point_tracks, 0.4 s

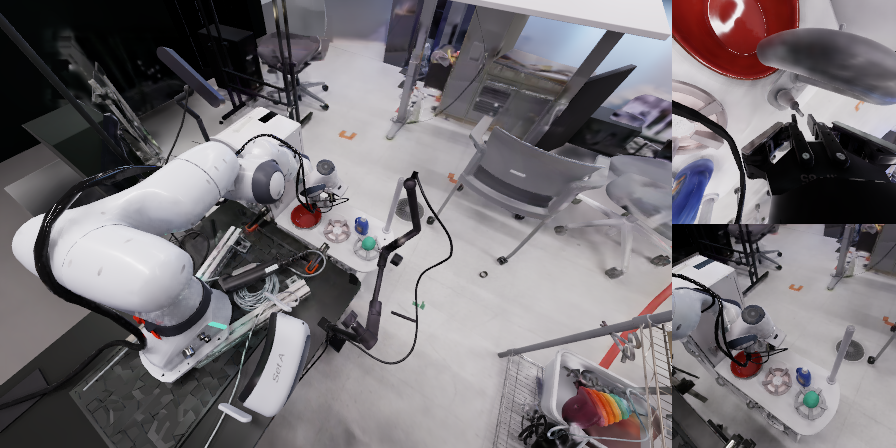R -24 -151 1271, 5 19 98, -20 -96 19, 24. Camera 1035, 1 -56 -83
0: (329.7, 186.6, 1.153)
1: (332.2, 198.5, 1.266)
2: (330.6, 190.5, 1.275)

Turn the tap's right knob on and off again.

0: (329.4, 186.6, 1.153)
1: (331.9, 198.7, 1.267)
2: (330.2, 190.3, 1.276)
